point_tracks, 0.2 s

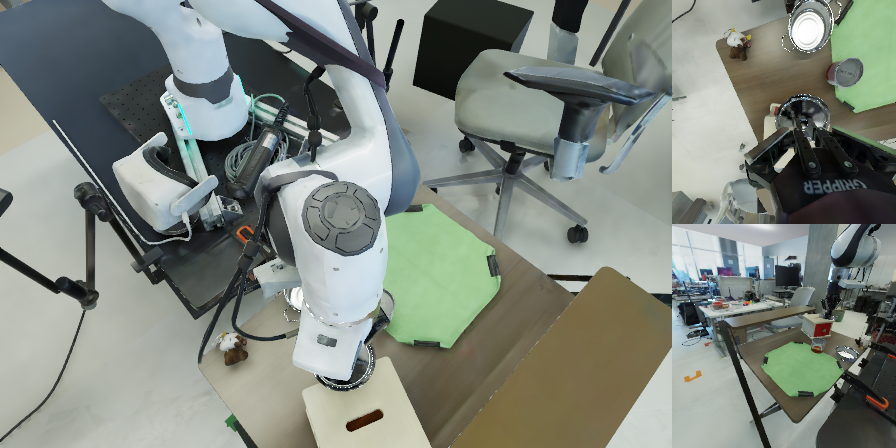R 11 194 658, 2 59 81, 87 -40 28, 18. Camera 810, 0 -57 -82
0: (343.1, 322.1, 0.561)
1: (332.1, 361.6, 0.653)
2: (354.3, 349.2, 0.663)

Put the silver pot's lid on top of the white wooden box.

0: (363.1, 364.6, 0.530)
1: (353.0, 395.1, 0.626)
2: (365.1, 387.9, 0.631)
